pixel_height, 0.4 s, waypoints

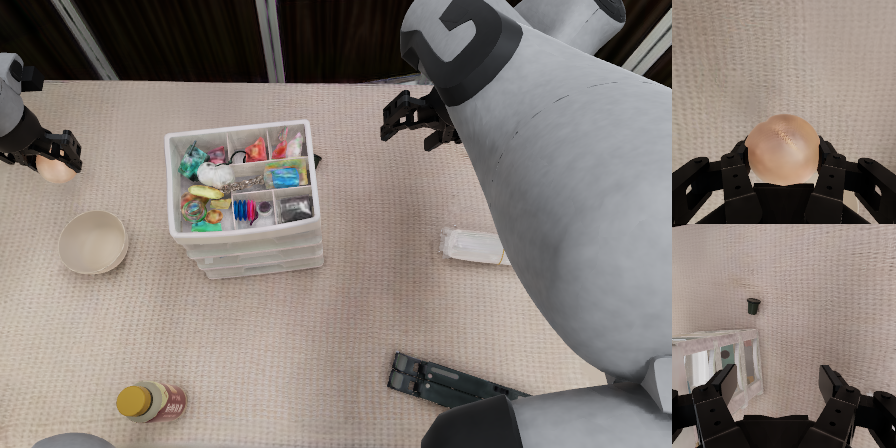R 113 636 390, -42 90 7, 91 42 2, 70. L -471 720 389, 3 100 3, 100 -3 4, 51. Camera 841, 0 93 36, 100 0 0

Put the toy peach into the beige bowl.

R409138205500500500499 L071220124497502503460
